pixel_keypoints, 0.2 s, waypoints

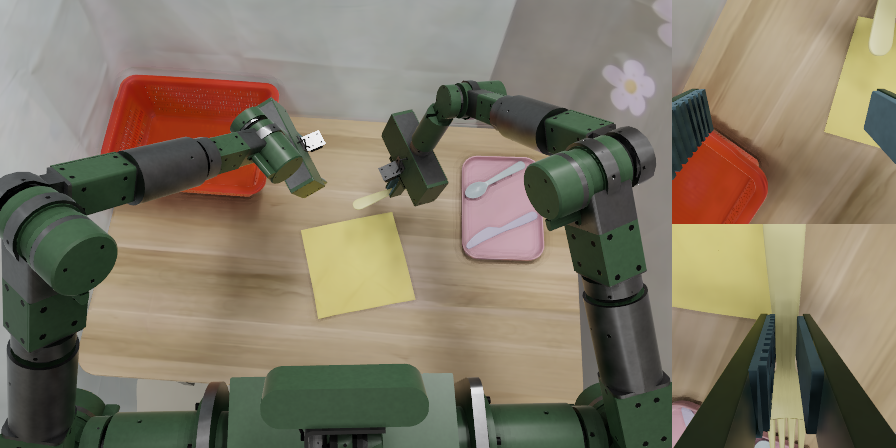R 115 -70 1148, -20 41 89, -36 -87 32, 12. L -51 -113 1071, 24 8 97, 45 87 -18, 86. Camera 1176, 0 -35 -94

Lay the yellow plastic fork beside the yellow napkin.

R578401500561454502556440499 L491428542522490528502418539
